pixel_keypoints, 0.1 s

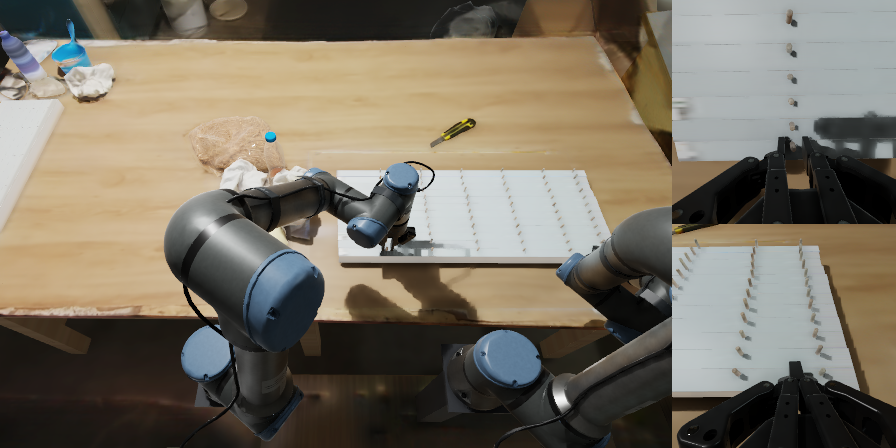R 720 72 1095, 2 -24 97, 100 0 -1, 0. L 144 62 1109, 1 52 86, 100 0 -1, 20. Camera 1043, -1 -52 -86

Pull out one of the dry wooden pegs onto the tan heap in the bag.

R788562502 L556500501556533501545533501
